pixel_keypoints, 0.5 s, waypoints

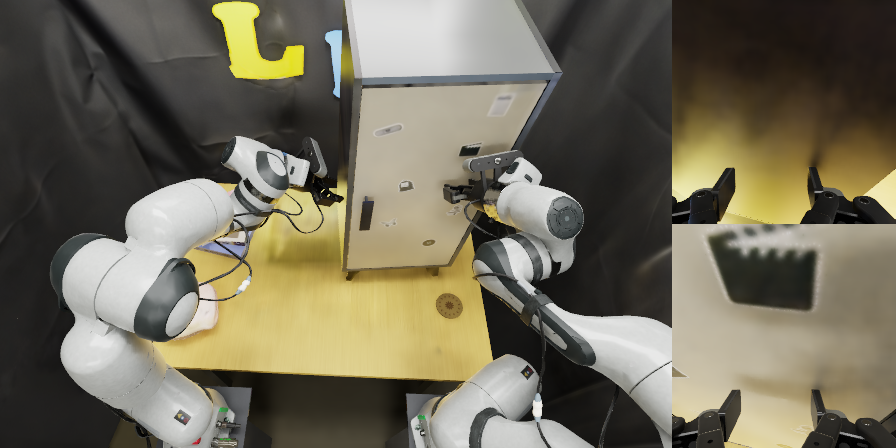R 307 -95 987, -21 -25 94, 97 -20 16, 63. L 3 -96 1141, 71 21 67, 27 80 -54, 64. Camera 1382, 1 -54 -84

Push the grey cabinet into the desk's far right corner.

R617470475582460483611455478 L469433500504465502497436498
